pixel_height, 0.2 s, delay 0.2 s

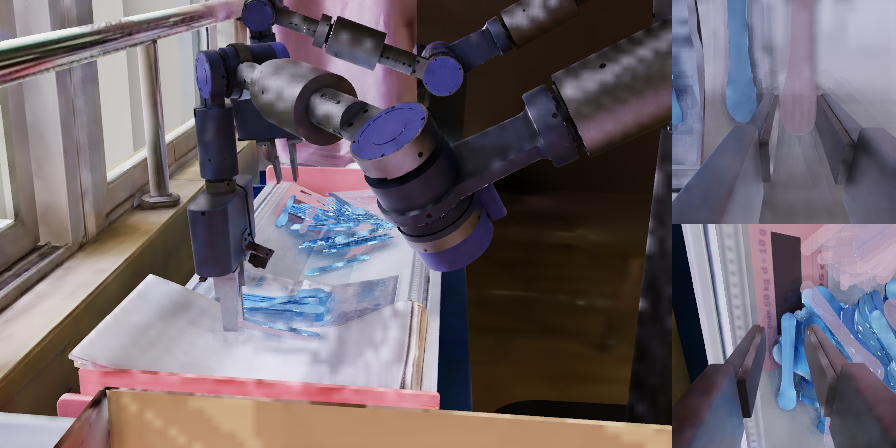R -93 406 1557, 14 98 17, 98 -10 -18, 25. L -130 445 984, 5 100 0, -13 1 -99, 22. Camera 471, 0 31 95, 100 0 0

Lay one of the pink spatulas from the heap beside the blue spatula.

R287176061499499499499 L234318023500500500495
